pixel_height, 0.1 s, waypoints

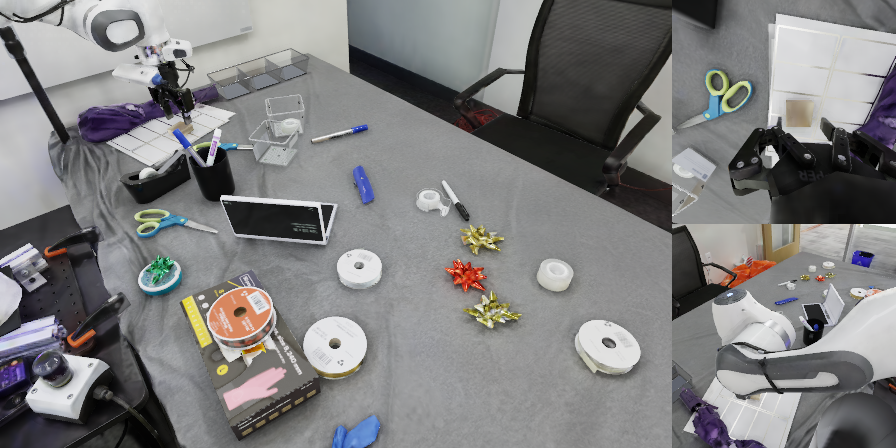R -476 563 1091, 0 100 0, -86 0 52, 70. Camera 611, -4 67 74, 100 6 0

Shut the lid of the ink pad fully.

R179119049500500500499
